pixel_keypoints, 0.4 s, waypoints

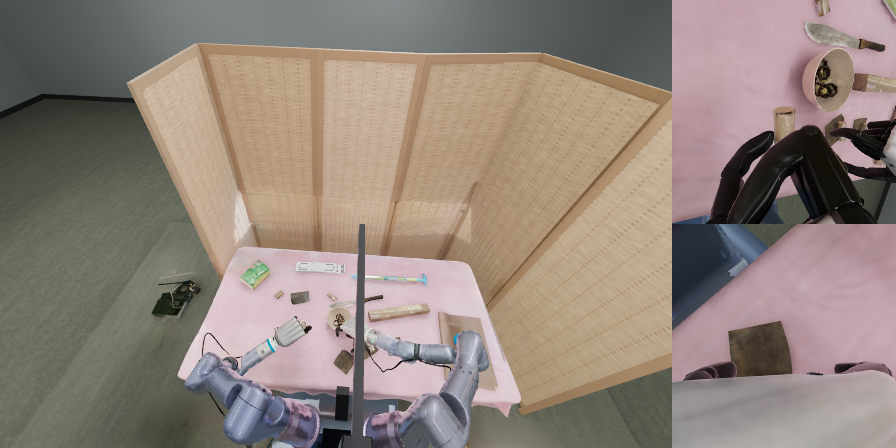R 41 503 1109, -41 86 31, -67 -51 54, 79, tips -14 79 131, -22 145 139, -28 80 91, -40 81 72, -56 80 65. L -133 444 1109, 54 45 71, 79 -55 -25, 20, tips 28 95 108, 52 117 129, 42 81 77, 52 80 59, 66 80 48. Camera 1233, 2 -70 -72

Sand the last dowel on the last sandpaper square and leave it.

R531630521514669495504642495t500500500i500500500m500500500r500500500 L471651497490657499486660494t500500500m500500500
